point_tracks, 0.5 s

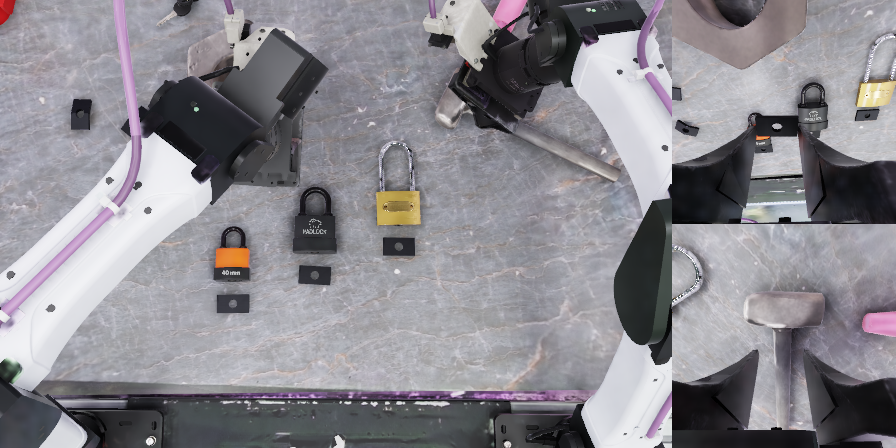R 195 -157 836, -40 2 92, 44 -87 21, 48. L -83 -68 735, 1 -17 99, 100 7 0, 41. Camera 851, 0 -15 -99
0: (552.2, 81.8, 0.727)
1: (476.3, 124.5, 0.829)
2: (496.7, 81.0, 0.844)
10: (246.8, 173.6, 0.617)
11: (289.5, 166.1, 0.735)
12: (235.6, 162.1, 0.735)

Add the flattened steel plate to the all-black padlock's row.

0: (552.2, 81.8, 0.727)
1: (476.2, 124.5, 0.829)
2: (496.7, 80.9, 0.844)
10: (275.6, 261.2, 0.605)
11: (308.5, 237.4, 0.723)
12: (263.0, 234.9, 0.723)
